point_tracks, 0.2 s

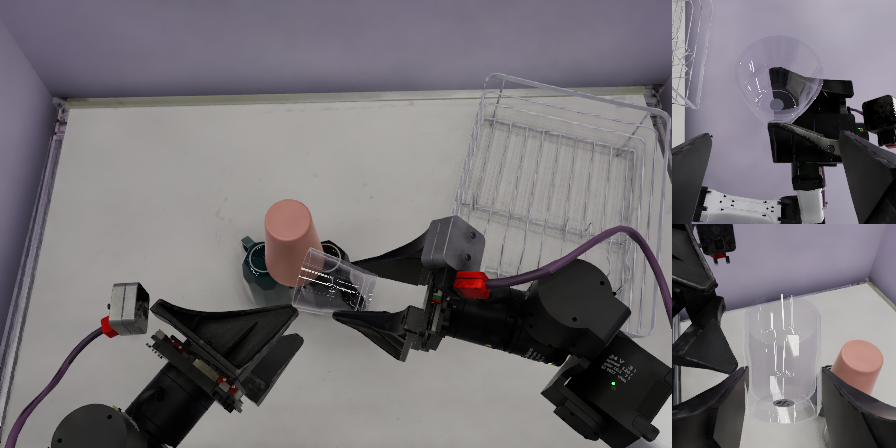R 18 66 588, -96 -25 14, 29 -86 42, 50. L -52 101 578, 60 -71 36, 0 -45 -89, 88. Camera 929, -1 -44 -90
0: (475.7, 324.6, 0.571)
1: (344.4, 324.7, 0.573)
2: (364.0, 259.4, 0.603)
10: (197.1, 433.0, 0.535)
11: (277.3, 310.6, 0.530)
12: (286.3, 343.9, 0.627)

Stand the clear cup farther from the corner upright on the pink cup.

0: (475.4, 324.5, 0.571)
1: (350.2, 304.6, 0.582)
2: (358.2, 277.9, 0.594)
10: (208.7, 403.0, 0.545)
11: (287.1, 283.4, 0.535)
12: (296.3, 317.7, 0.633)
